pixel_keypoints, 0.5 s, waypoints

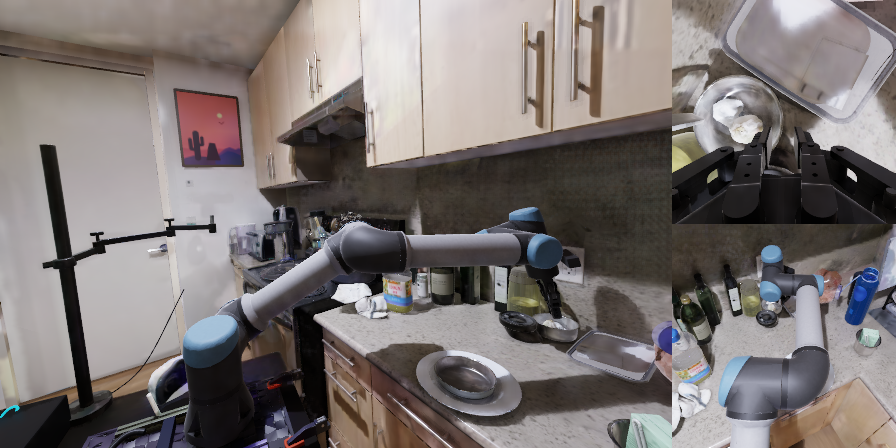R 630 248 777, 32 95 3, -41 16 -90, 21. Camera 468, -6 -99 -10

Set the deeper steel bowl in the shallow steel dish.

R706572502714625507720637497
